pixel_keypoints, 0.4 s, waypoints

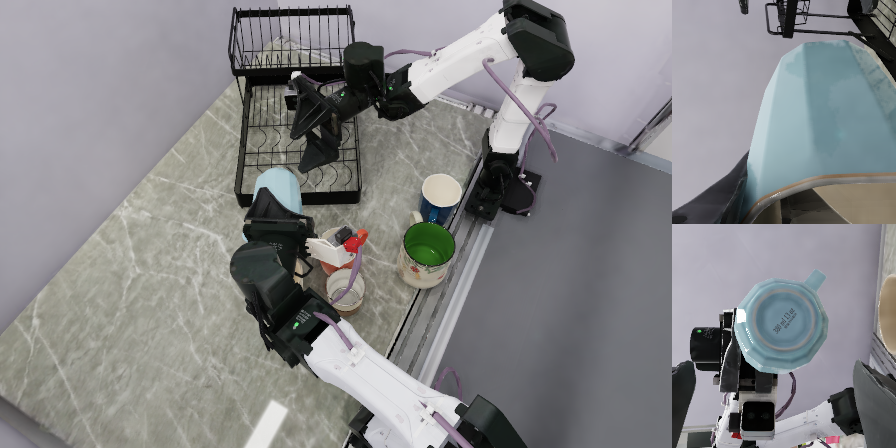R -64 -135 767, -80 55 -25, 8 51 86, 87. L -104 -41 676, 12 -82 56, 11 57 81, 14. Camera 862, -1 -51 -86

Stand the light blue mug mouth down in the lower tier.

R516331489457346482465408484 L413557478432457464430445478
